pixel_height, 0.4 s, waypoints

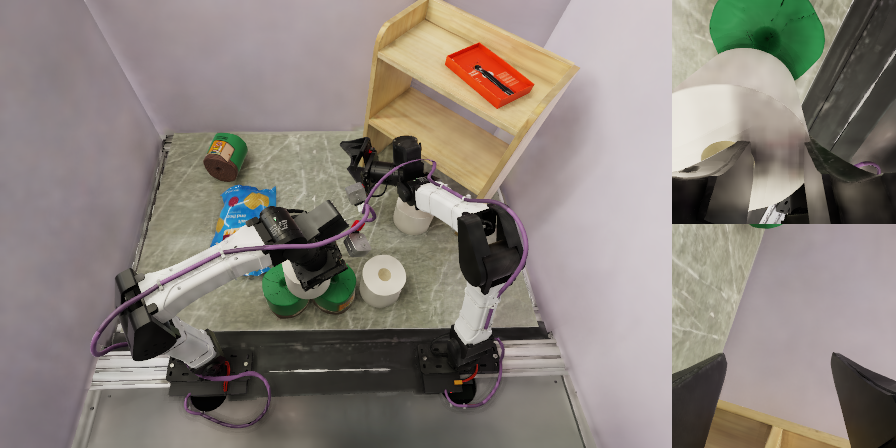R 47 758 650, -89 28 35, -25 -96 11, 85. L -31 762 313, 32 94 14, 39 0 -92, 35. Camera 976, 2 86 51, 100 -2 0

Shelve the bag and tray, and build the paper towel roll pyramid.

R347159218500500500501 L315277208500500502524
